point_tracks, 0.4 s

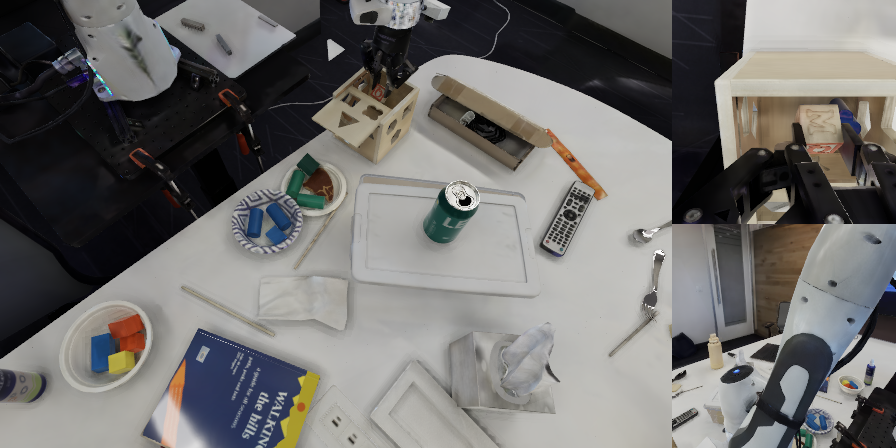R 104 -308 823, -5 46 88, 76 59 -27, 30. Camera 728, 1 -45 -89
0: (391.7, 39.6, 0.717)
1: (373.4, 82.6, 0.830)
2: (391.0, 93.5, 0.817)

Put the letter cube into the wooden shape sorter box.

0: (390.1, 53.5, 0.749)
1: (378.2, 95.5, 0.859)
2: (386.5, 100.6, 0.852)
